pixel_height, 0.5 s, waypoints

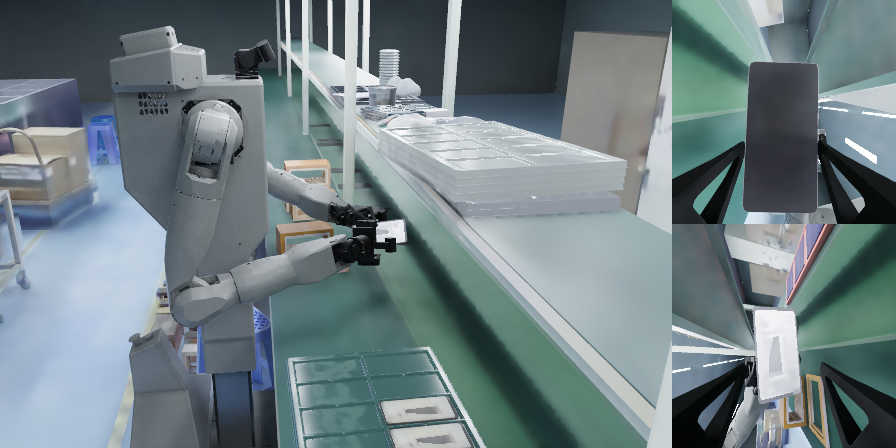R 124 677 1708, 49 18 85, 6 97 -24, 89. L 123 687 1798, 48 2 -88, -13 -99 -9, 85. Camera 882, 0 34 94, 100 0 0

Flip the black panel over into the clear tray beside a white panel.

R375237208509496504499 L371231203492489510490
